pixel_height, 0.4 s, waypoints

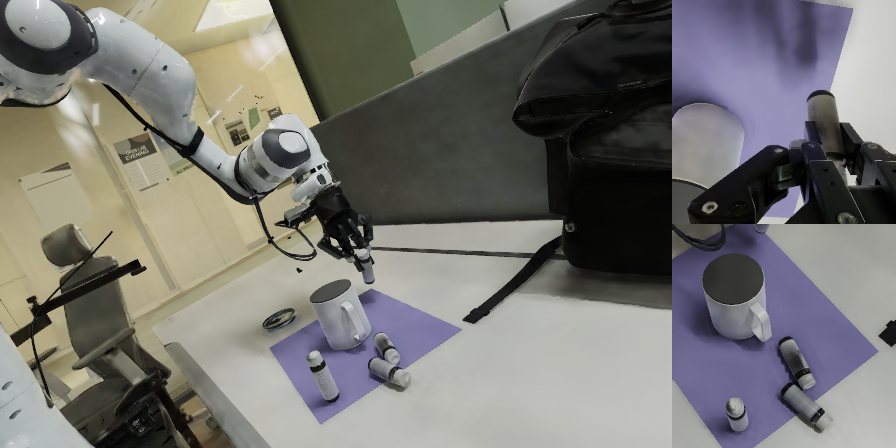R -52 275 849, 15 96 -24, 87 -1 50, 22. Camera 364, -8 20 98, 92 38 0

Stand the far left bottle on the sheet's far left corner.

R356269074471499484479
